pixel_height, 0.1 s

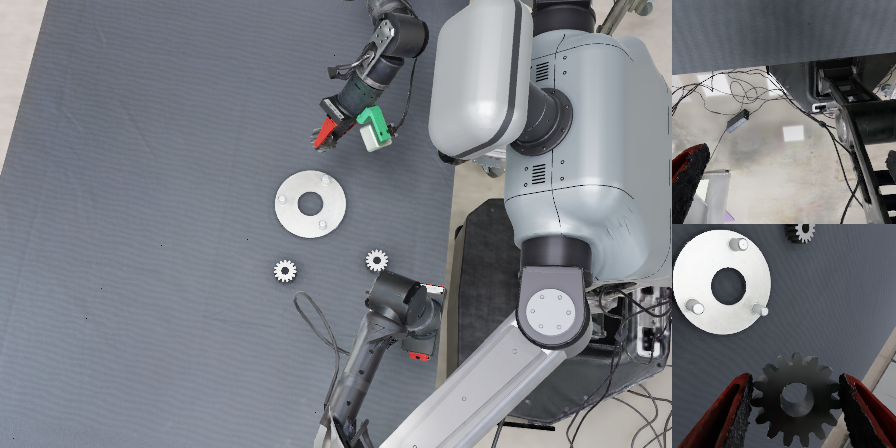R -9 1196 527, -49 77 -41, -60 -64 -48, 42. L 170 1254 206, 33 94 -1, 23 -7 97, 90. Camera 1408, 0 96 29, 100 0 0

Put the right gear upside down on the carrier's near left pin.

R326138223504489517485
